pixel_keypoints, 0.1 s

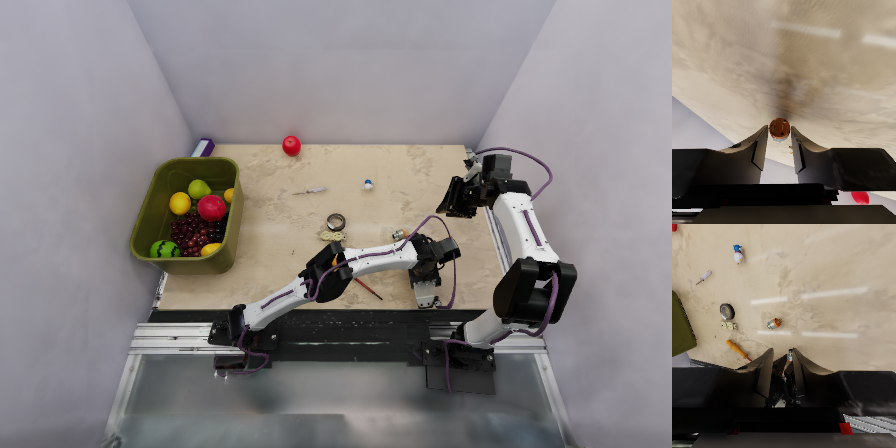R 325 -41 926, -30 -2 96, 92 27 29, 33. L 277 133 1000, 27 39 88, -96 20 21, 31. Camera 953, 1 -52 -86

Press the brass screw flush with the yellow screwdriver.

R636478502599476500616484503 L583547509580562507586560513
